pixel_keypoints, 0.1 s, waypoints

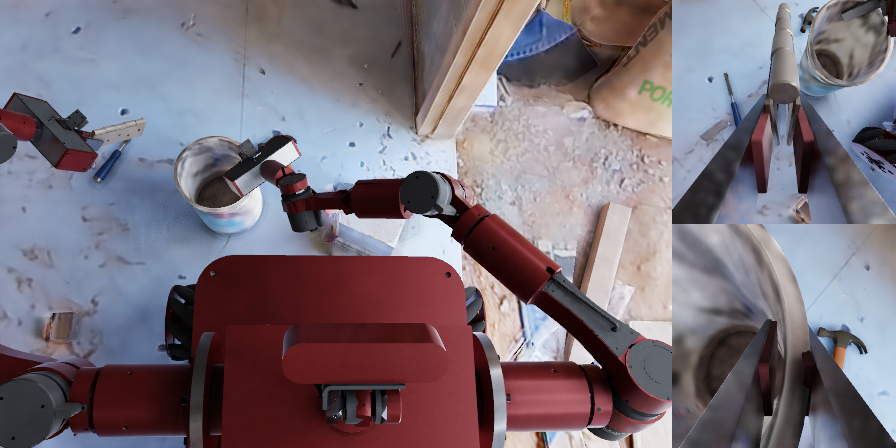R -210 -159 1356, -45 -28 85, 78 -59 21, 10. L -480 -162 1144, 29 0 96, 71 67 -22, 11. Camera 1479, 6 -26 -96

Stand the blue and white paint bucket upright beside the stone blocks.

R428416503408403503414395501 L212365500261383501256373499
